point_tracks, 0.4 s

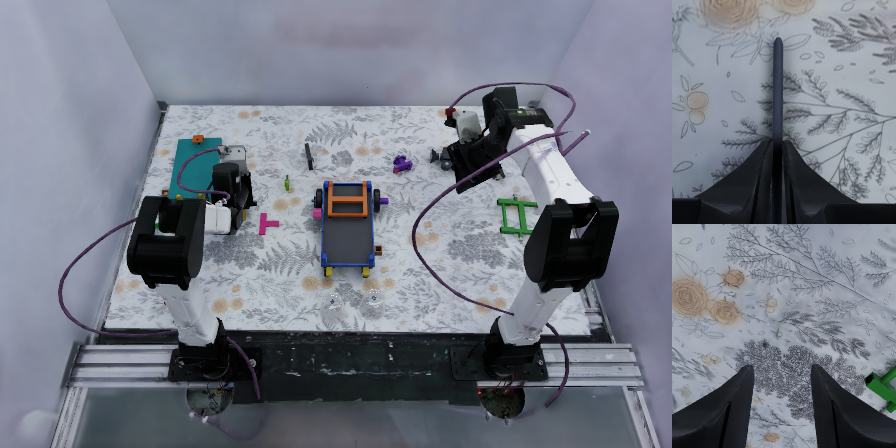R 296 -94 964, -25 20 95, 87 -39 31, 32. L -245 -90 1112, -3 -47 88, 100 -4 1, 5. Camera 937, -1 -50 -86
0: (496.1, 166.3, 0.850)
1: (455.6, 187.5, 0.956)
2: (472.9, 179.4, 0.972)
10: (236.0, 210.2, 1.006)
11: (248.9, 190.0, 1.112)
12: (239.4, 190.4, 1.112)

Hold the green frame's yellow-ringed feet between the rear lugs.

0: (517.3, 156.6, 0.851)
1: (481.8, 185.7, 0.958)
2: (503.4, 183.9, 0.964)
10: (236.0, 210.1, 1.006)
11: (247.9, 190.0, 1.112)
12: (240.4, 190.3, 1.112)
